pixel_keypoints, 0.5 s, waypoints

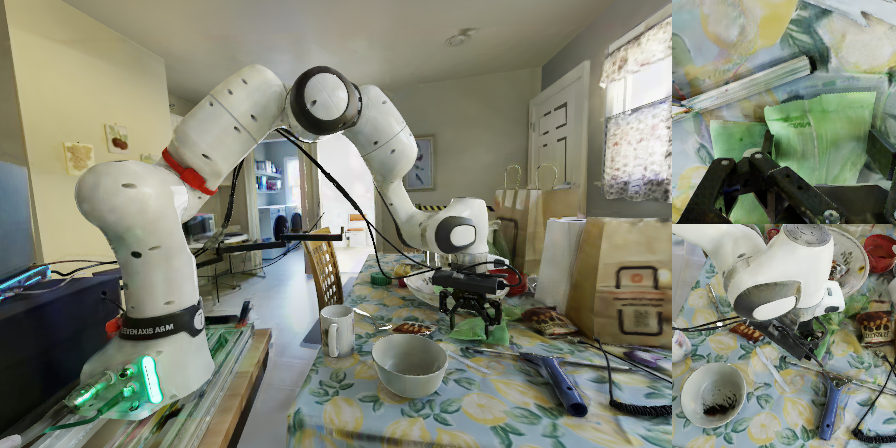R 345 280 693, 6 99 9, -77 -1 64, 78. Camera 377, -5 -99 -9

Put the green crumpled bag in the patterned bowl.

R630590497650665501612651494
